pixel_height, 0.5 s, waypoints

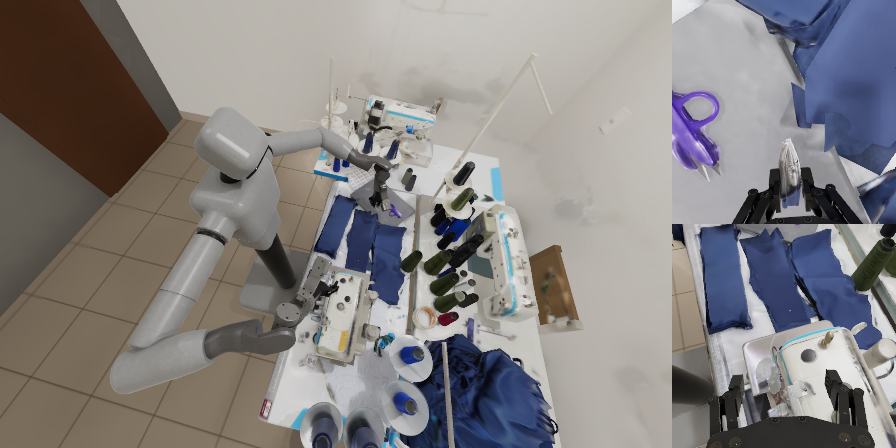R -33 773 251, 35 68 65, 88 0 -47, 72. L 227 1066 764, 4 100 -5, -97 3 -25, 18. Camera 1129, 0 86 52, 100 0 0

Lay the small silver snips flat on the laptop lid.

R326279355500500500501 L374198062501476504493
